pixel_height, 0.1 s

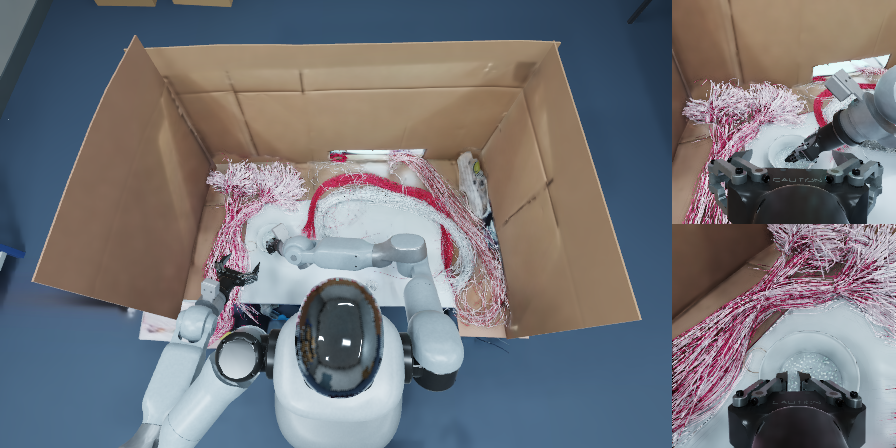R -271 1350 450, -49 79 37, 77 18 62, 13. L -307 1164 330, 25 56 79, 95 1 -30, 101. Camera 1393, 0 93 36, 100 0 0

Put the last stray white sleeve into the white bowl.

R273241061499500499501
